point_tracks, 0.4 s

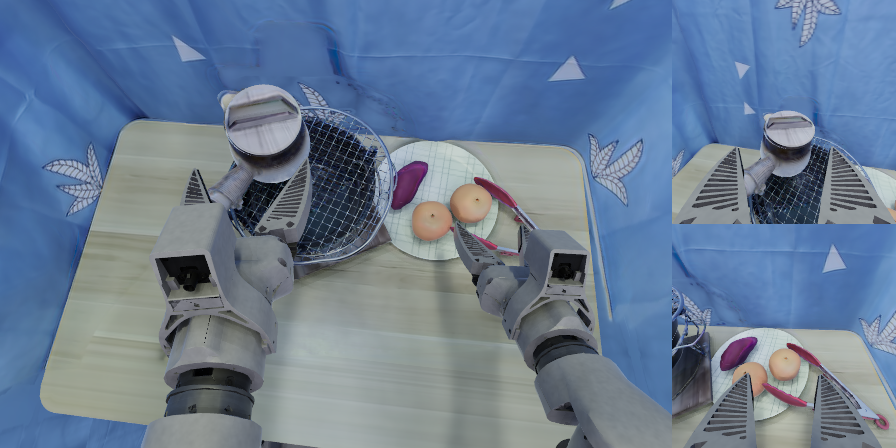R 245 13 565, 8 -49 87, 100 5 -6, 91. L -99 -59 419, -5 -72 69, 100 -9 -2, 119. Base. Camera 679, -5 -30 -95
0: (518.0, 279.4, 0.460)
1: (454.8, 230.3, 0.568)
2: (526.1, 233.7, 0.561)
10: (237.5, 253.8, 0.336)
11: (310.5, 168.9, 0.417)
12: (193.9, 179.7, 0.421)
base: (0.000, 0.000, 0.000)

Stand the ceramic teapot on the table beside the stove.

0: (518.1, 279.4, 0.460)
1: (454.7, 230.3, 0.568)
2: (526.1, 233.7, 0.561)
10: (237.5, 253.8, 0.336)
11: (310.4, 168.7, 0.417)
12: (193.7, 179.7, 0.420)
base: (0.019, -0.002, 0.000)
